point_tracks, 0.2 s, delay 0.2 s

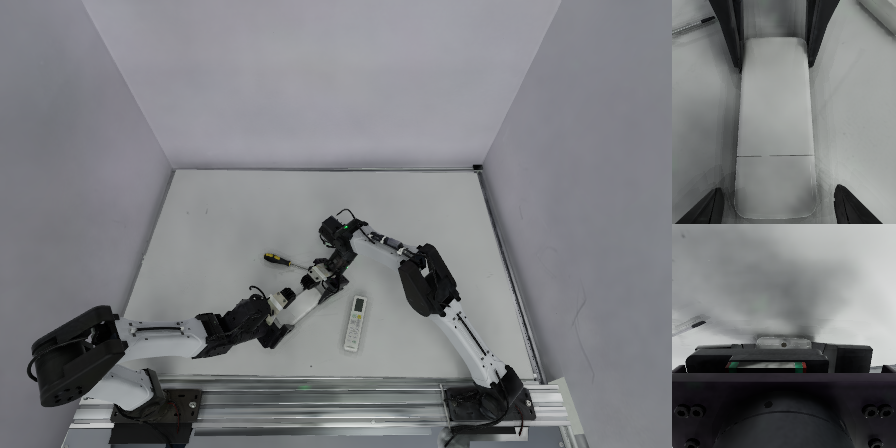R -60 198 1010, -58 78 25, 67 63 -39, 54. L -147 255 951, 48 6 88, 67 62 -41, 70. Camera 964, 0 -56 -83
0: (339.3, 261.7, 0.980)
1: (306.6, 284.2, 1.024)
2: (323.4, 302.4, 0.996)
10: (250.7, 327.3, 0.846)
11: (291.9, 331.1, 0.932)
12: (271.5, 306.7, 0.970)

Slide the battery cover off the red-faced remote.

0: (339.1, 262.3, 0.980)
1: (311.6, 289.7, 1.019)
2: (319.0, 297.7, 1.006)
10: (250.3, 327.7, 0.853)
11: (291.2, 331.3, 0.939)
12: (271.1, 307.4, 0.977)
